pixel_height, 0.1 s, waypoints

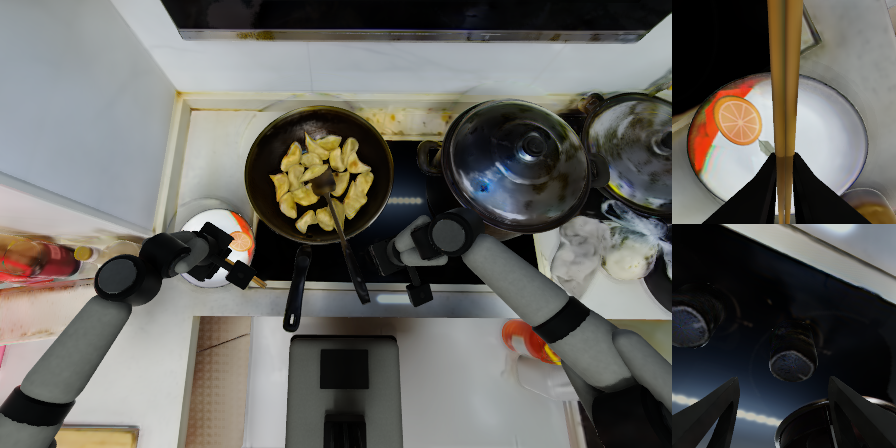R 126 662 104, -4 100 9, -92 0 -38, 57. L -252 646 93, -1 100 -1, -52 -1 -85, 10. Camera 763, 0 97 25, 100 0 0

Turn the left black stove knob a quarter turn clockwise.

R387250097500487500501 L221257119500499500495
